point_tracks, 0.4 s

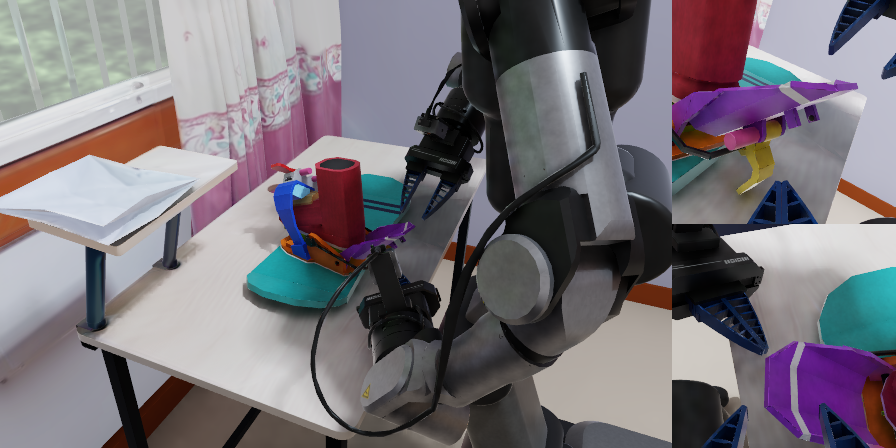R 137 -25 954, -47 86 -20, -79 -31 53, 39. L 99 86 915, 0 -49 87, 93 -31 -18, 0. Camera 601, 0 -87 -50
0: (445.8, 151.7, 0.978)
1: (430.7, 214.7, 0.938)
2: (401.1, 204.6, 0.970)
10: (403.5, 322.8, 0.810)
11: (401.8, 274.1, 0.913)
12: (390.3, 277.7, 0.917)

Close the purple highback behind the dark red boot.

0: (441.9, 158.9, 0.976)
1: (426.3, 222.3, 0.936)
2: (397.3, 212.1, 0.967)
10: (403.5, 322.4, 0.811)
11: (401.9, 273.7, 0.914)
12: (390.3, 277.3, 0.917)
